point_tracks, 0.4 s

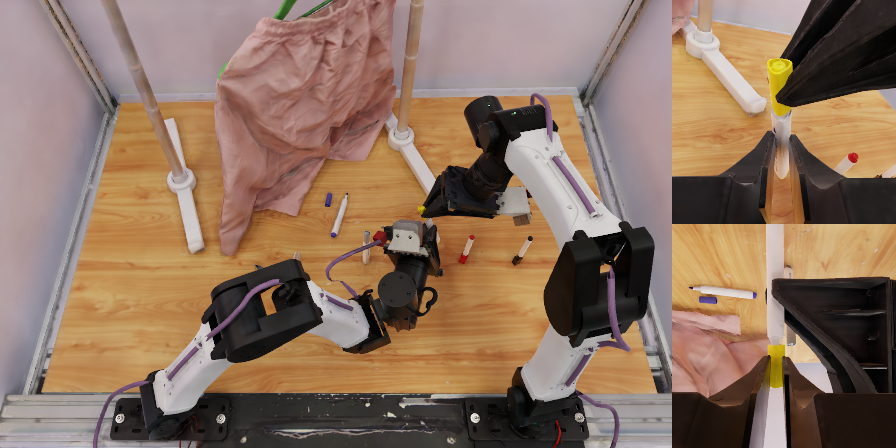R 167 -23 932, -29 48 83, -4 86 -51, 11. L 168 9 970, 28 -87 40, 89 9 -45, 12. Camera 979, -3 -50 -86
0: (465.1, 172.7, 0.833)
1: (431.0, 203.6, 0.940)
2: (432.0, 218.6, 0.924)
10: (413.5, 289.9, 0.923)
11: (436.8, 229.8, 0.963)
12: (419.9, 228.2, 0.977)

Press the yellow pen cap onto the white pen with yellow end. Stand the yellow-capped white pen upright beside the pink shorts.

0: (465.1, 174.3, 0.839)
1: (433.2, 208.2, 0.943)
2: (433.8, 217.8, 0.933)
10: (413.8, 289.0, 0.920)
11: (433.8, 227.9, 0.961)
12: (423.2, 227.0, 0.970)
